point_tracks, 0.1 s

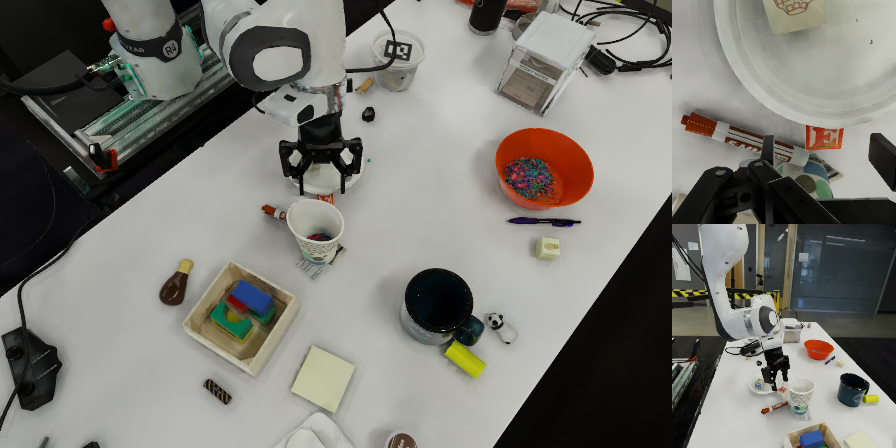R -25 -63 838, 1 75 67, 100 -4 3, 69. Camera 764, -1 -47 -88
0: (320.3, 131.3, 0.759)
1: (297.8, 190.3, 0.837)
2: (346.9, 188.4, 0.840)

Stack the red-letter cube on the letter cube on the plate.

0: (322.9, 135.0, 0.761)
1: (301.3, 193.4, 0.841)
2: (350.0, 190.9, 0.843)
